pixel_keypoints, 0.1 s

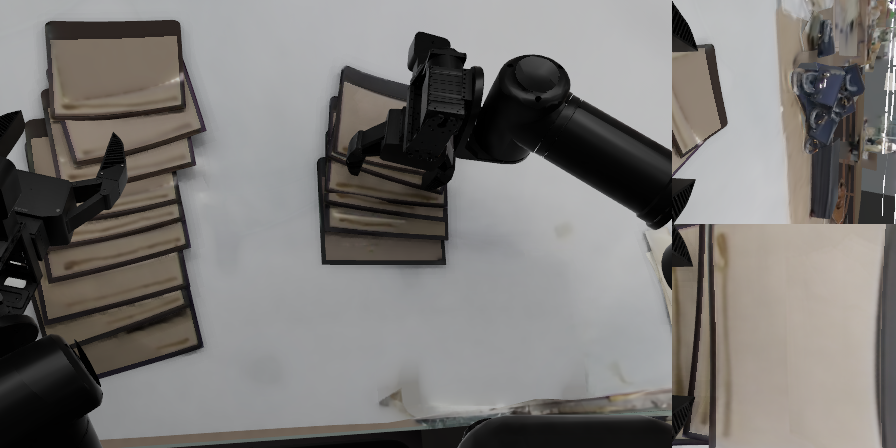R 75 -63 929, -21 38 90, 97 20 14, 94. L -284 -112 688, 12 -80 58, 97 22 10, 94. Camera 863, 19 -29 -94

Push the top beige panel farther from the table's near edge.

R576379500511428500590452500
